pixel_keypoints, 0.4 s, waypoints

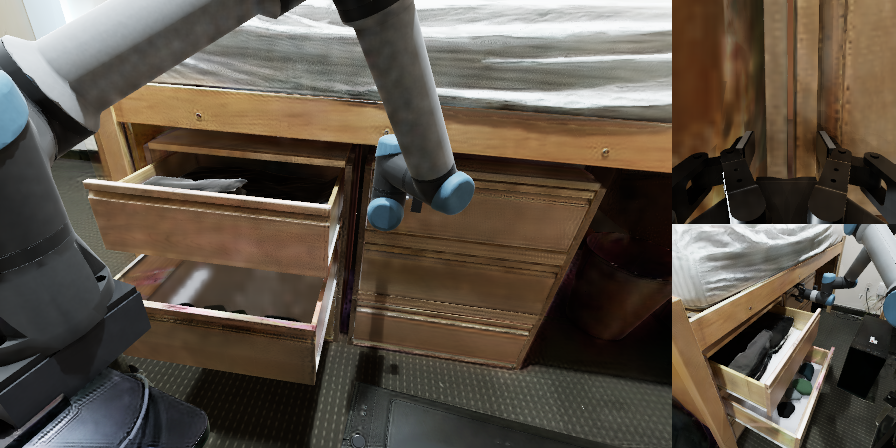R 178 -150 949, 26 -46 85, -5 87 49, 55. Camera -128, 4 -87 -49

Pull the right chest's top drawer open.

R557445494563405496561438492
